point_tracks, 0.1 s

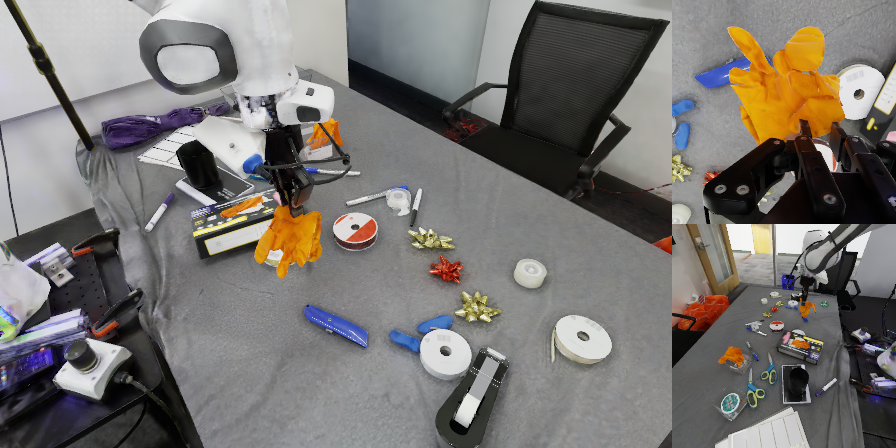R -76 -31 666, 8 73 68, -62 -50 61, 23. Camera 624, -6 -74 -68
0: (278.8, 144.7, 0.585)
1: (298.4, 211.8, 0.653)
2: (284.7, 200.1, 0.679)

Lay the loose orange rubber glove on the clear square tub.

0: (281.5, 123.0, 0.604)
1: (298.5, 186.8, 0.680)
2: (291.0, 182.6, 0.691)
